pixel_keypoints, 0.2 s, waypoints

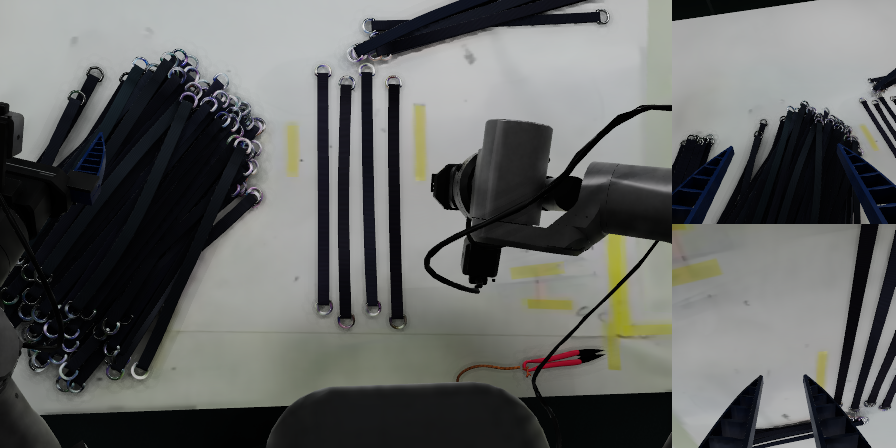R 182 -46 1103, 3 0 100, -100 -8 3, 39. L -324 -101 957, 19 -66 72, 98 21 -6, 102. Camera 1172, 0 -18 -98

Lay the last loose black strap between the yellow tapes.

R653443500663452500615447500
